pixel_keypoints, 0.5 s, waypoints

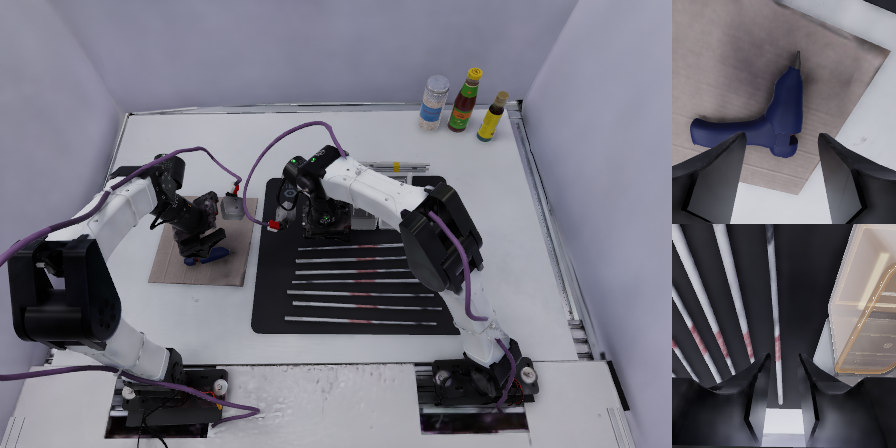R 19 22 893, 3 48 88, -3 -88 48, 21. L -293 39 880, 34 37 86, 32 82 -48, 57. Camera 857, -2 -48 -88

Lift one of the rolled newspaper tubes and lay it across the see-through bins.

R508495546509542542508523538 L343506541381556537376513535
